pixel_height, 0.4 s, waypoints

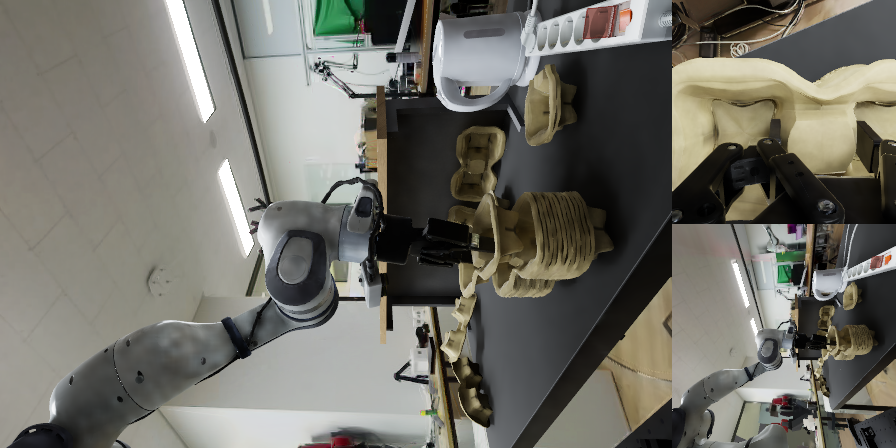R 613 158 -33, -3 99 15, 96 -2 27, 57. Camera 298, 99 -11 -13, 11 99 0

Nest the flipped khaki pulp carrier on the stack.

R516248095499501500460
